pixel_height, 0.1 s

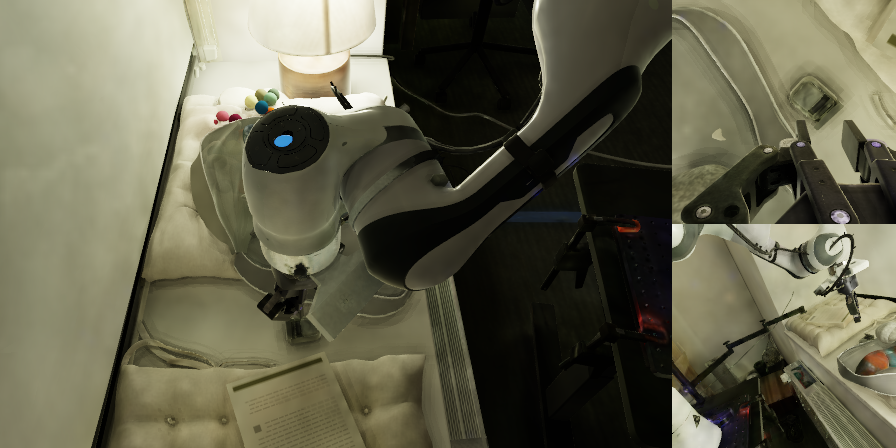R -43 625 358, -2 99 11, -66 7 -75, 30. Camera 744, 0 78 62, 100 0 0

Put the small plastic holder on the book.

R300305105497473497504
